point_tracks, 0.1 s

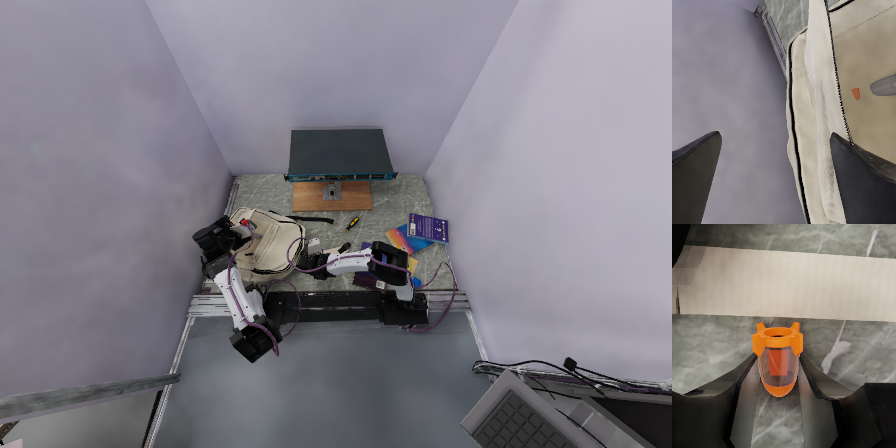R -89 193 993, -19 -12 97, 95 -27 15, 27. L -425 14 858, -3 -60 80, 57 65 51, 80. Camera 975, 3 -51 -86
0: (319.8, 274.5, 0.876)
1: (311.9, 267.1, 0.989)
2: (321.7, 264.1, 0.997)
10: (217.6, 248.2, 0.762)
11: (239.8, 235.3, 0.883)
12: (219.3, 219.3, 0.832)

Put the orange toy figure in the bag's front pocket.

0: (318.5, 270.4, 0.831)
1: (312.3, 261.8, 0.945)
2: (316.6, 260.4, 0.948)
10: (217.7, 248.2, 0.762)
11: (239.8, 235.2, 0.883)
12: (219.4, 219.3, 0.832)
